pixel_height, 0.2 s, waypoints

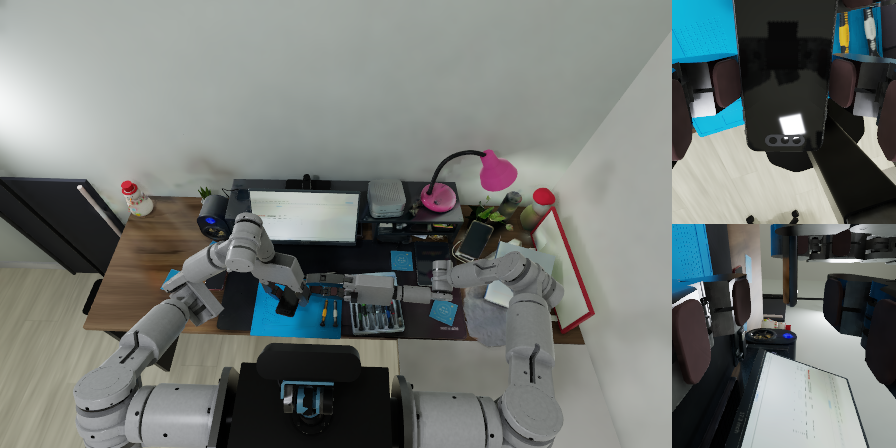R -79 1183 558, -99 4 11, -4 -100 2, 68. L -141 1192 512, 14 99 -1, 94 -13 -33, 67. Camera 1334, 1 82 57, 100 -1 0

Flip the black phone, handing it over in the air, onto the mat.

R314284150494501501499 L292298142500500500499
